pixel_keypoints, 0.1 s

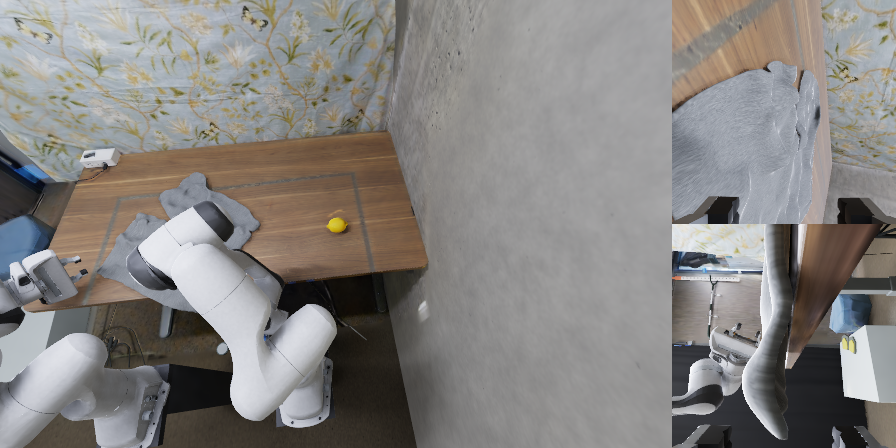R -450 307 991, -99 -12 7, 0 50 87, 51. L -870 144 962, 61 -41 68, 19 -76 -62, 50. Camera 1016, -1 -50 -87

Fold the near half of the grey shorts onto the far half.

R399632512362619509372628517 L198590503241553504248569498
